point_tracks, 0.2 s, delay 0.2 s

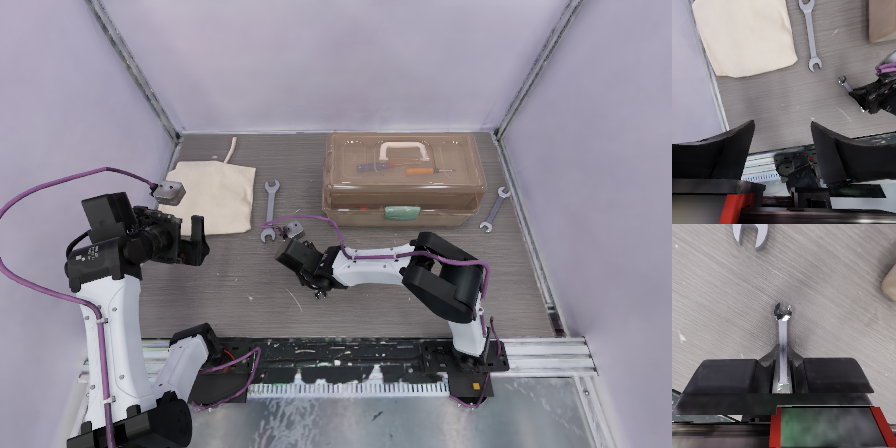R -84 126 903, -33 -7 94, 84 -48 26, 12. L -333 46 723, 12 -20 97, 98 15 -9, 90. Camera 864, -1 -49 -87
0: (317.5, 279.6, 0.790)
1: (300.6, 272.6, 0.899)
2: (310.7, 266.7, 0.907)
10: (148.6, 261.5, 0.606)
11: (209.0, 248.5, 0.718)
12: (162.3, 240.9, 0.728)

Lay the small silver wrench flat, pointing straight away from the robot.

0: (321.9, 281.9, 0.799)
1: (307.7, 274.5, 0.911)
2: (313.9, 270.9, 0.916)
10: (148.6, 261.5, 0.606)
11: (209.0, 248.5, 0.718)
12: (162.4, 240.9, 0.728)
